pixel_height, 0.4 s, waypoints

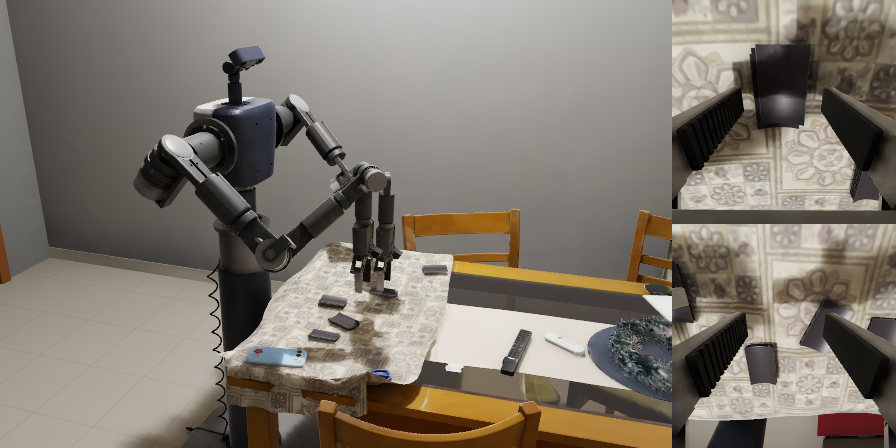R 77 762 1577, 1 100 1, -36 1 -93, 64. L 151 832 1731, 0 100 0, -35 0 -94, 66. Camera 869, 0 34 94, 100 0 0

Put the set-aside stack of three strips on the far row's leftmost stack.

R363285107500500500502 L384291008501499500502
